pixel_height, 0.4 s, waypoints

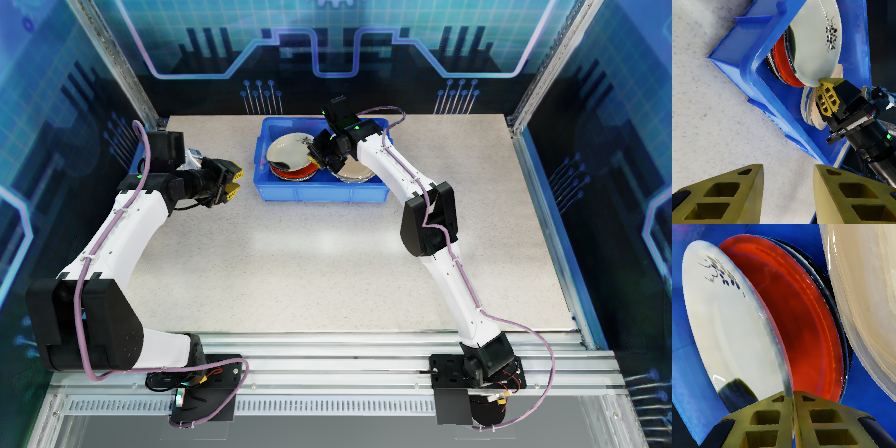R -60 763 644, -53 77 35, 64 64 -44, 3. L -221 654 490, 49 66 57, 41 -75 51, 28. Camera 846, 0 87 50, 100 0 0

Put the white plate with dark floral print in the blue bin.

R314158086502500501497 L237181192500500500501
